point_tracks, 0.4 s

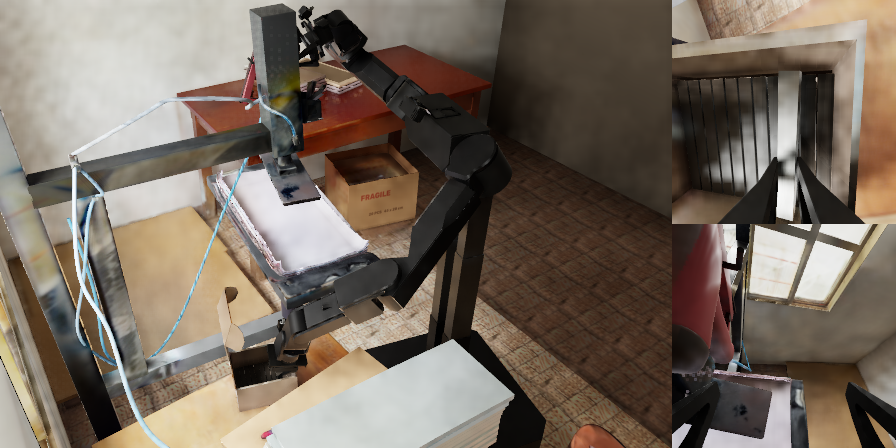R -137 -476 1698, -87 50 -4, -43 -70 57, 99. L -153 403 1662, -28 67 69, 94 5 34, 14. Camera 1330, 0 -83 -56
0: (324.3, 32.8, 1.703)
1: (295.4, 65.4, 1.664)
2: (279.0, 42.3, 1.732)
10: (290.2, 348.5, 1.579)
11: (286.0, 371.3, 1.668)
12: (274.0, 371.7, 1.656)

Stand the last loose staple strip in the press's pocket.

10: (288.9, 337.9, 1.546)
11: (283.1, 359.6, 1.637)
12: (275.8, 357.9, 1.634)
